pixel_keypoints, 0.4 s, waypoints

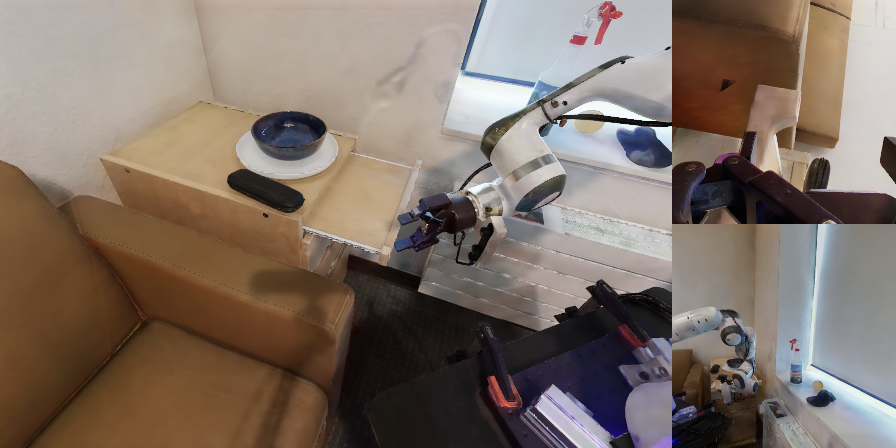R 125 23 664, -93 30 -19, -4 -62 -78, 85. Camera 470, 6 -72 -70

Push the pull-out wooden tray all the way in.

R570490571517521542526477562
